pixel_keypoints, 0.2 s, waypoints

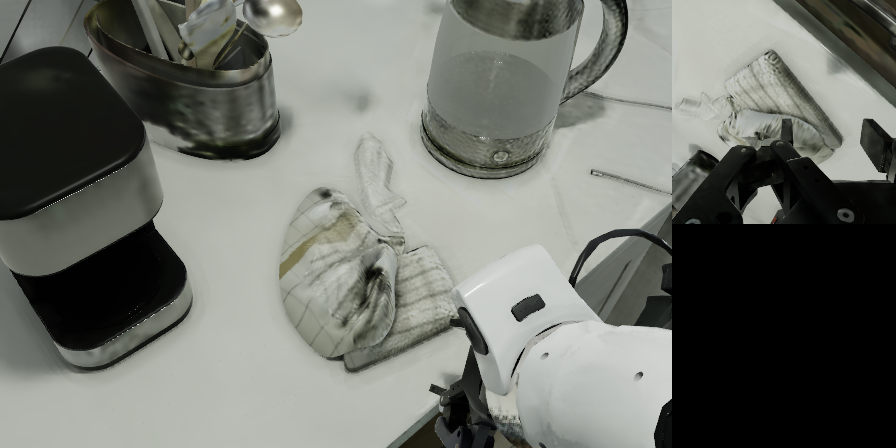R 101 116 634, -20 7 98, -30 95 -13, 51. Camera 661, 0 -61 -79

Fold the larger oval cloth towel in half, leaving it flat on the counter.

R573688573530615555523724559
